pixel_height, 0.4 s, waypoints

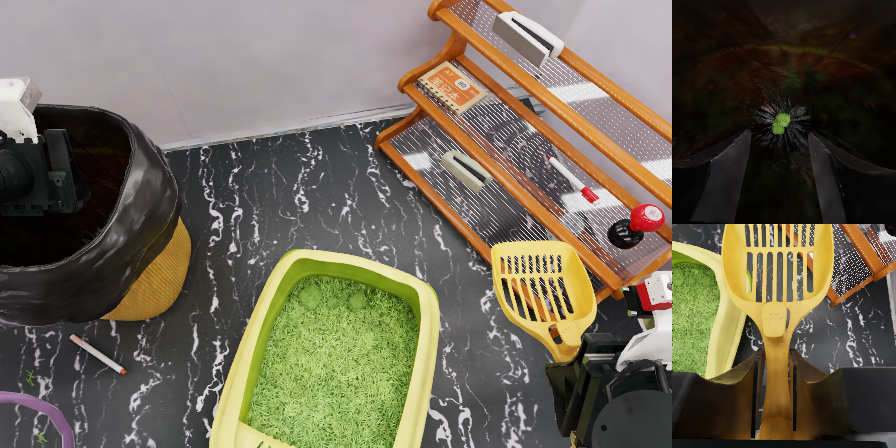R 230 445 64, -1 65 76, 100 0 1, 24. L -378 501 308, -1 73 69, 100 0 1, 57. Camera 743, -1 89 45, 100 1 0

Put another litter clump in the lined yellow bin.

R572369298500500500476 L007148355526504499501
